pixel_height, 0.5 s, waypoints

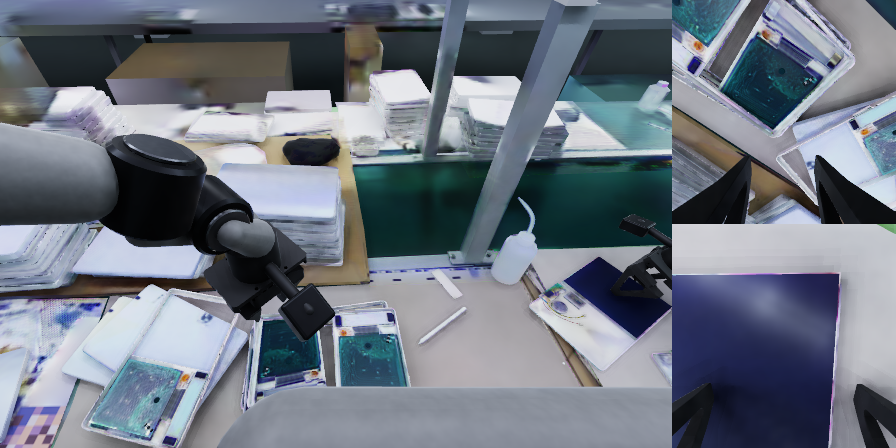R 606 571 393, -25 95 17, 85 14 50, 89. L -90 393 234, -1 100 1, -71 0 -71, 40. Base. Camera 600, 0 71 70, 100 0 0

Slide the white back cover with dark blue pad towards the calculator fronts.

R622288029500500500501 L267304207500500500501 B500500500
